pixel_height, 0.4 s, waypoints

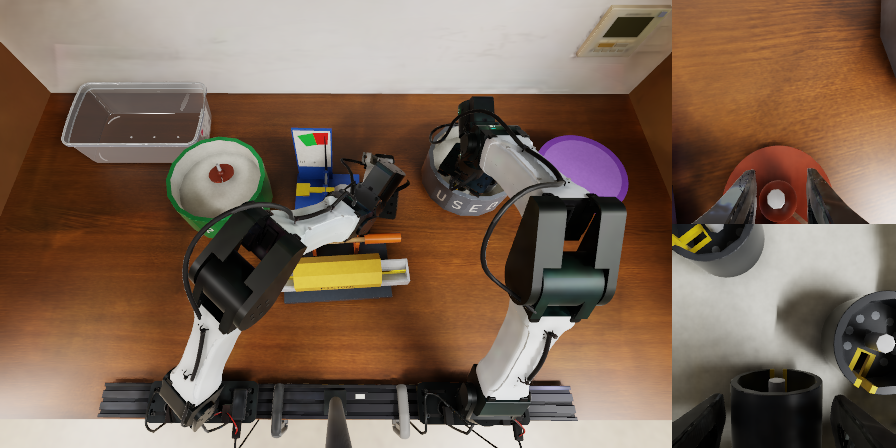R 287 713 416, 21 94 28, 79 1 -61, 54. L 103 753 394, 29 76 58, 95 -19 -24, 26. Camera 785, 0 92 39, 100 0 0

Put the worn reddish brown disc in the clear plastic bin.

R462179065499499501501 L380194033500500500501
